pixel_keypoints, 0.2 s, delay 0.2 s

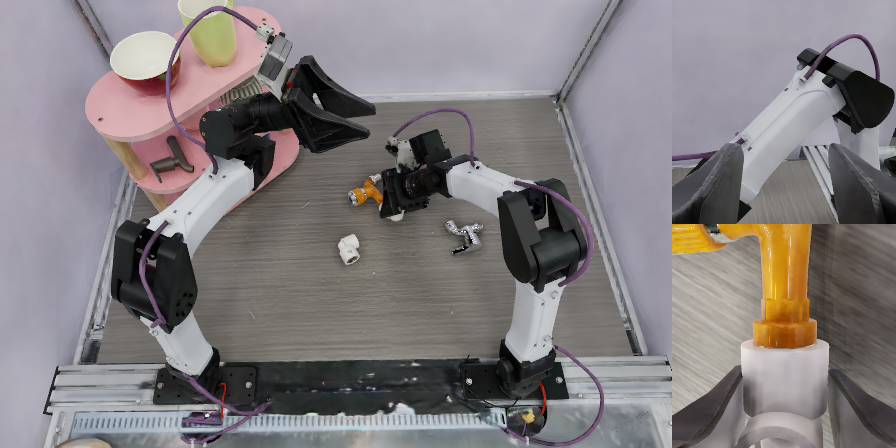R 127 -32 1065, -50 15 85, 83 -20 52, 37. L 37 -154 657, 91 -5 -41, -21 80 -56, 42. Camera 955, -3 -48 -88

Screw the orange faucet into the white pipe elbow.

R588467500551484510558482491 L453357500521362502529322498
